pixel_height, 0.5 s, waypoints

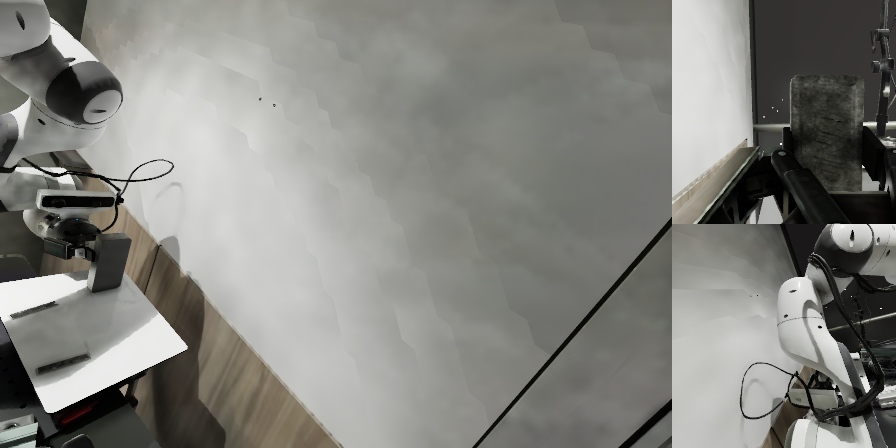R -341 390 526, 84 -26 -49, -49 4 -87, 50. Camera 522, 11 24 96, 90 -43 0

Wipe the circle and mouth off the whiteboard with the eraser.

R106253132499501500467
